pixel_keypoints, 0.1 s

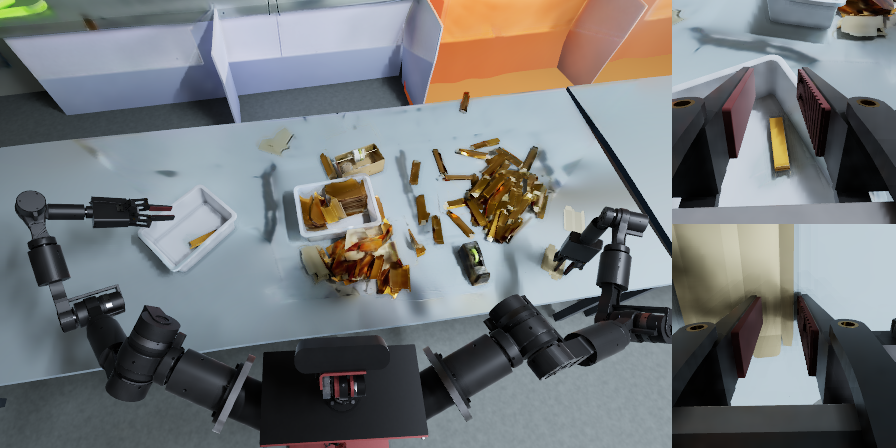R 851 171 1380, 14 54 83, 87 32 -36, 27. L -570 -37 1243, 76 -1 65, 38 81 -44, 30. Camera 1313, 0 -48 -88

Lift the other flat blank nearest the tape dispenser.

R739547498716564501733573501 L295483501335492503333477499
